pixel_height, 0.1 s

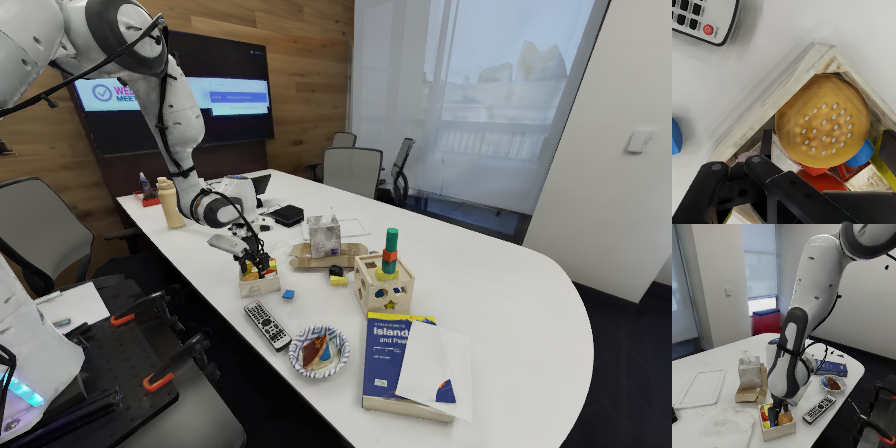R -291 538 724, -1 100 -2, -88 0 48, 78. Camera 591, 0 43 90, 100 1 0

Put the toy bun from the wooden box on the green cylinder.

R254279035502498499501
